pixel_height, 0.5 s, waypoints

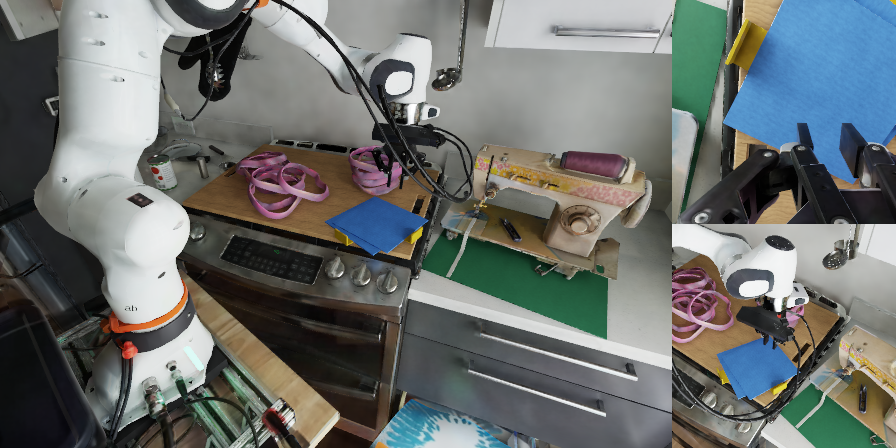R 151 454 809, -3 100 -4, -96 -2 27, 28. Camera 646, -1 59 81, 100 2 0

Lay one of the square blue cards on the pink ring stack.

R420209162504556495499
